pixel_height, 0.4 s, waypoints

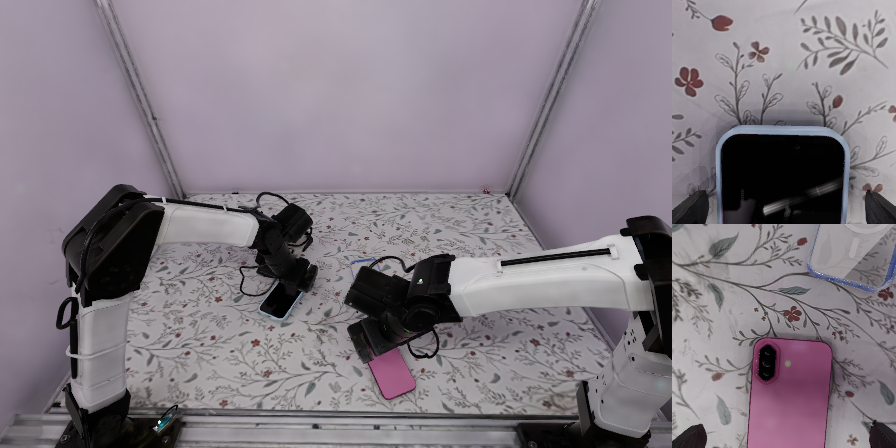R 79 579 343, -15 92 35, 90 -2 43, 94. L -116 628 525, 14 95 28, 90 0 -43, 95. Camera 651, -1 65 76, 100 2 0

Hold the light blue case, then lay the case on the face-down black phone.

R364317099525448510501 L292284016498502502500
